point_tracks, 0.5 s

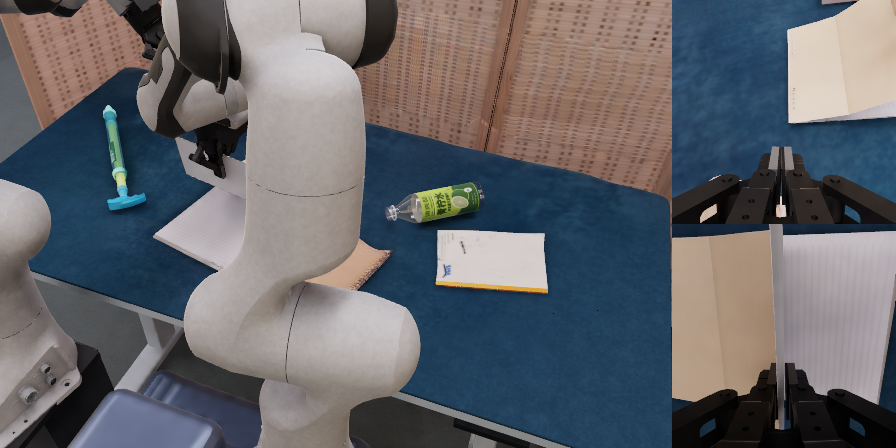R -219 -107 1206, 0 65 76, -55 64 -54, 4. L -322 -340 1355, 58 74 35, -56 67 -49, 1. Camera 884, 0 -74 -67
0: (212.3, 119.8, 1.115)
1: (225.5, 164.4, 1.213)
2: (217.4, 171.8, 1.200)
10: (148.4, 18.6, 1.314)
11: (183.3, 68.5, 1.350)
12: (189.9, 63.2, 1.360)

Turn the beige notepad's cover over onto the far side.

0: (211.8, 119.1, 1.116)
1: (224.0, 164.1, 1.214)
2: (217.2, 170.2, 1.203)
10: (148.7, 18.5, 1.315)
11: (183.8, 68.3, 1.352)
12: (190.0, 63.2, 1.362)
